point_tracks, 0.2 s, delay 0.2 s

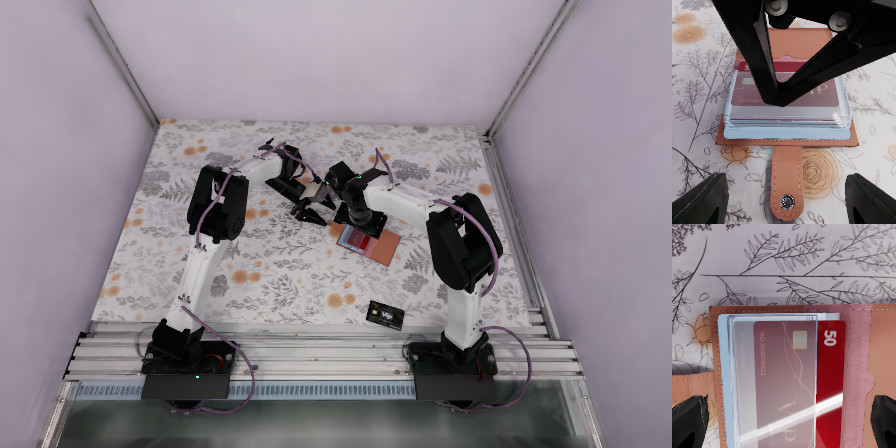R 68 3 913, 9 29 95, 90 38 -20, 79. L -23 -27 938, 79 56 23, -41 78 -47, 58. Camera 850, 4 -49 -87
0: (360.1, 210.9, 0.798)
1: (344.6, 218.4, 0.923)
2: (377.8, 232.1, 0.903)
10: (292.7, 189.5, 0.910)
11: (321.9, 225.2, 0.920)
12: (333.6, 204.0, 0.957)

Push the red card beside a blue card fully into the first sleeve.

0: (358.9, 214.3, 0.811)
1: (343.5, 221.4, 0.935)
2: (376.1, 234.8, 0.916)
10: (292.7, 189.5, 0.911)
11: (321.8, 225.3, 0.921)
12: (333.5, 204.3, 0.958)
